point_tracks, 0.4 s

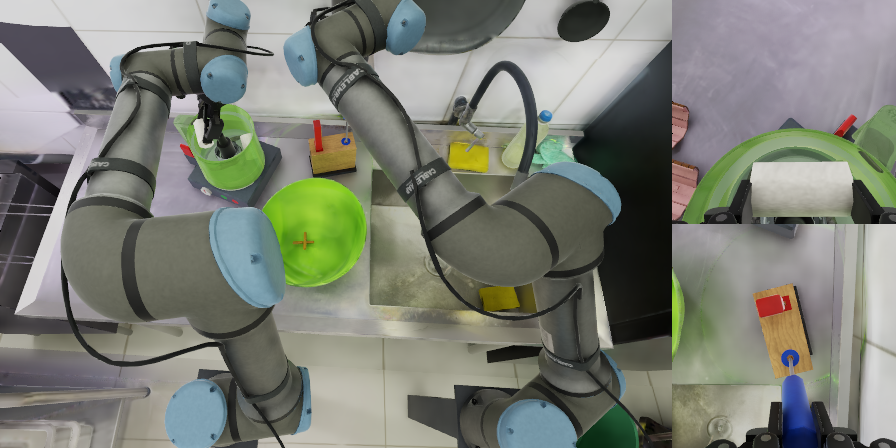R 27 -296 883, -2 40 91, 5 -91 41, 22. L -317 -228 914, -43 48 76, -32 -87 37, 65. Camera 1223, 0 -39 -92
0: (350.7, 55.2, 0.774)
1: (347.4, 104.0, 0.875)
2: (348.1, 90.1, 0.892)
10: (213.9, 92.4, 0.823)
11: (201.4, 116.2, 0.930)
12: (208.0, 143.4, 0.899)

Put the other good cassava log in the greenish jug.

0: (350.5, 66.2, 0.799)
1: (347.4, 108.7, 0.905)
2: (347.7, 102.1, 0.913)
10: (218.5, 105.9, 0.861)
11: (206.5, 133.5, 0.959)
12: (209.9, 147.5, 0.942)
